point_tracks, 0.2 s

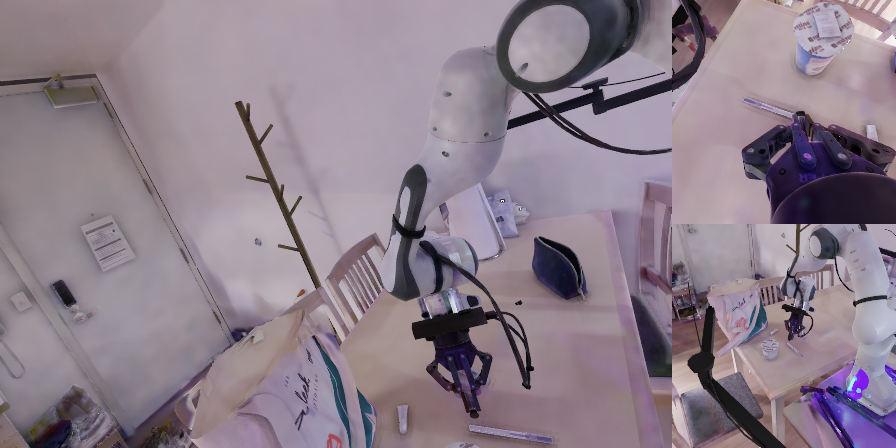R 265 351 666, 23 93 -27, -91 31 27, 15. Camera 624, -36 -90 -23
0: (451.5, 340.6, 0.699)
1: (480.7, 402.1, 0.661)
2: (462.4, 405.1, 0.671)

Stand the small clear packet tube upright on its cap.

0: (454.4, 343.6, 0.645)
1: (485.9, 403.2, 0.635)
2: (467.5, 407.8, 0.640)
